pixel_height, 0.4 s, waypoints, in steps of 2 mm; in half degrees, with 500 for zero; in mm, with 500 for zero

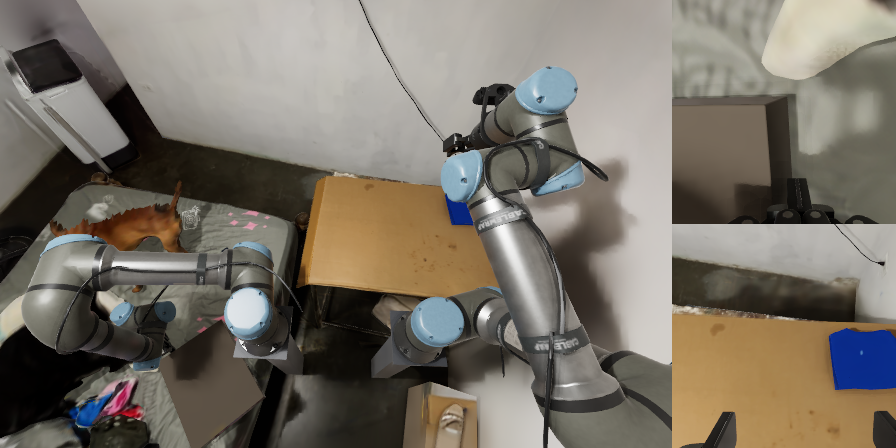R 342 552 561, 4 88 47, 100 -1 -5, 88. L -674 1331 210, 17 96 -23, -54 29 79, 0. Camera 1874, 1 85 53, 100 -1 0

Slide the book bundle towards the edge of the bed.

L172354277500500500499
